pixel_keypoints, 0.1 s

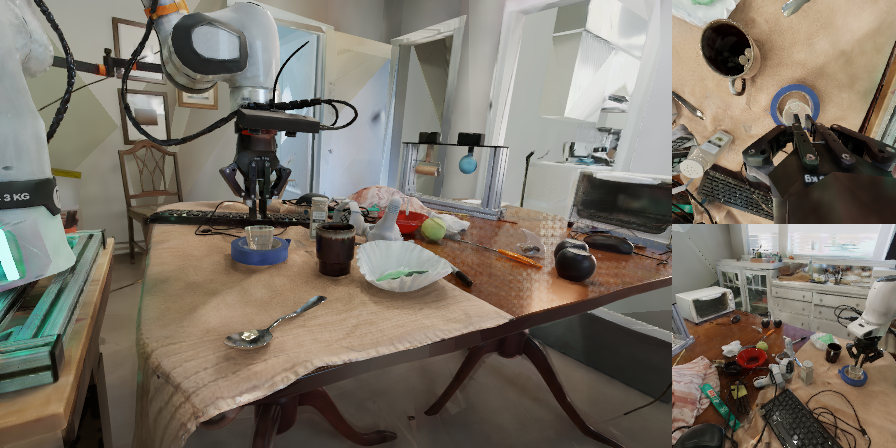R -147 -21 643, -2 98 19, -82 9 -57, 16. Camera 236, 6 -97 -23

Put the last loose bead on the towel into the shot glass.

R422387502428483494419484508
